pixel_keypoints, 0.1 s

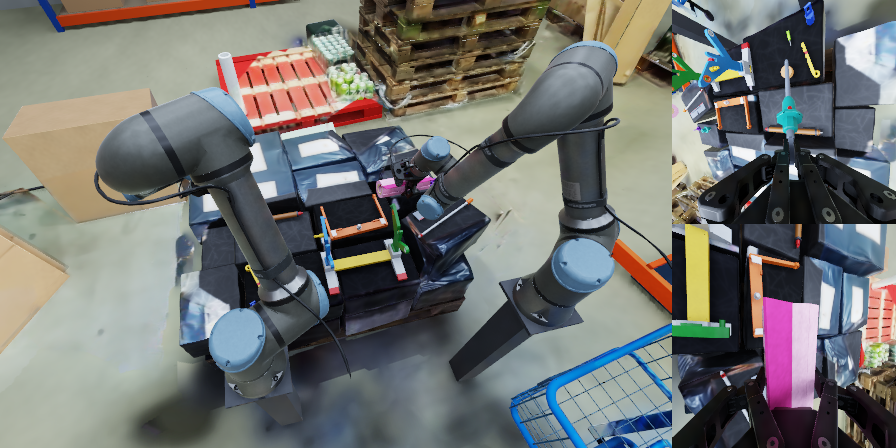R 252 -148 1277, -18 25 95, -25 -95 20, 69. L -365 -102 1190, 39 48 79, -91 34 24, 9. Camera 1146, -1 -61 -79

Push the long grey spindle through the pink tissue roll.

R577425500568457501562429499 L378425490398456492403453492
